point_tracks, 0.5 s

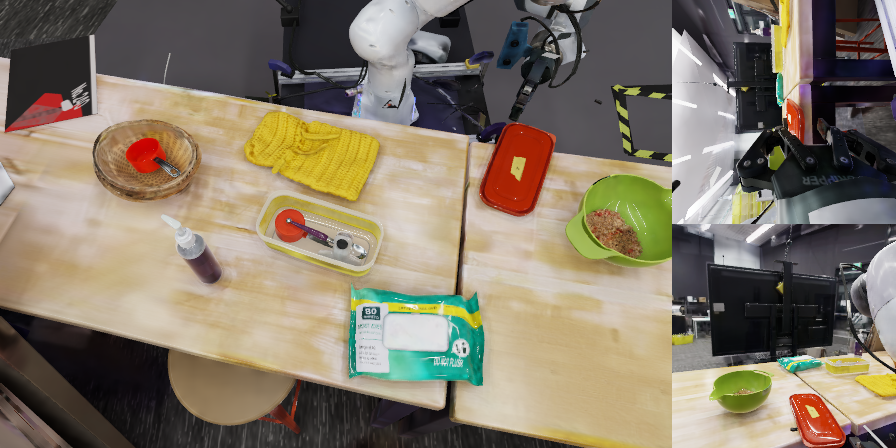R 425 -269 1046, -50 81 -31, 6 38 92, 57. Camera 821, 0 -46 -89
0: (536.4, 72.4, 1.083)
1: (523.2, 98.1, 1.011)
2: (512.8, 118.6, 1.082)

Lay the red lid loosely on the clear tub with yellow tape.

0: (544.2, 75.6, 1.089)
1: (536.2, 99.9, 1.009)
2: (523.9, 121.7, 1.080)
